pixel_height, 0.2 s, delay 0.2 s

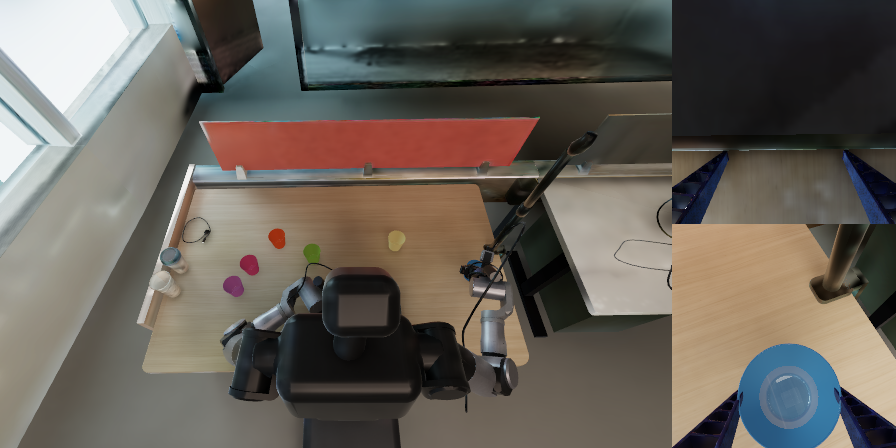R 560 1203 544, 24 71 66, 94 0 -34, 77. L -19 1279 375, 39 92 -1, -2 0 -100, 103. Camera 1294, -2 84 54, 100 3 0

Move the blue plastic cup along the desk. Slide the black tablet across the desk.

R466260104502497500485 L352317018500501495500
